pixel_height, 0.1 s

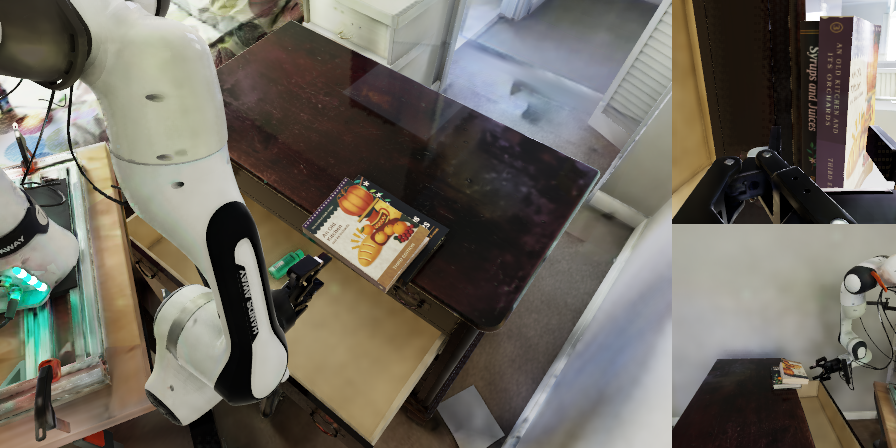R -26 734 400, 57 31 76, 22 -95 22, 65. Camera 771, 0 83 56, 100 0 0

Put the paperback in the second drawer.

R329273040503502493501
